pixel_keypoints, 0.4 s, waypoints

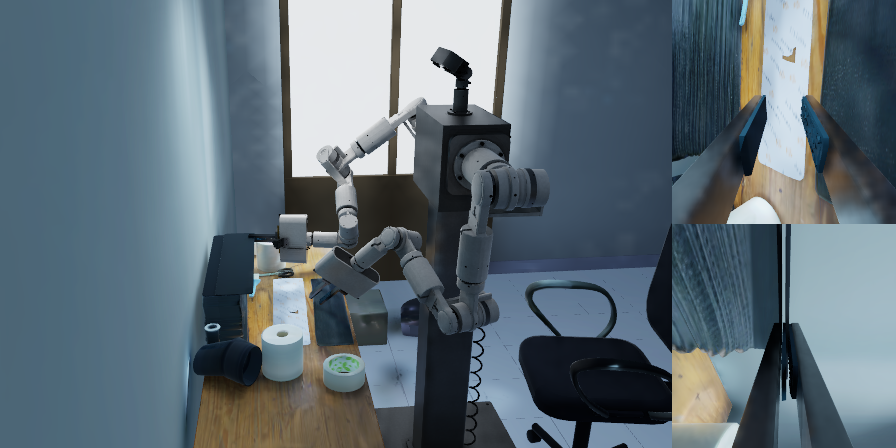R -273 45 2105, -100 -3 6, 1 -94 -35, 1. L -52 210 1852, -61 55 57, 78 53 33, 27. Camera 928, 0 -94 -34

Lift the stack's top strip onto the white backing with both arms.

R453522500417523499417518501 L496582492461610477453587473
